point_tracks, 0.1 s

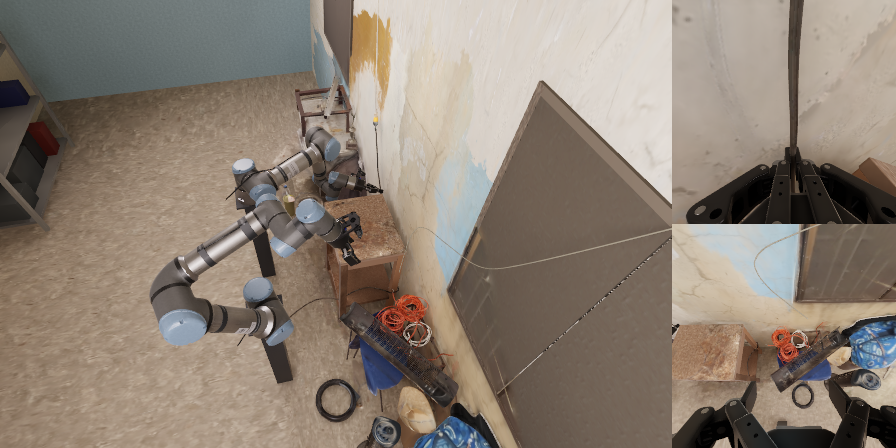R 67 100 1373, 48 45 75, 23 76 -60, 87. L 272 -198 2356, 96 26 14, 4 36 -93, 8. Camera 2312, 0 -63 -77
0: (339.0, 237.8, 1.282)
1: (351.4, 240.3, 1.405)
2: (359.2, 265.1, 1.340)
10: (362.2, 185.7, 2.339)
11: (381.5, 191.8, 2.343)
12: (380.8, 190.5, 2.369)

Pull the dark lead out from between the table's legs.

10: (362.4, 184.9, 2.336)
11: (381.5, 190.7, 2.343)
12: (381.0, 189.8, 2.362)
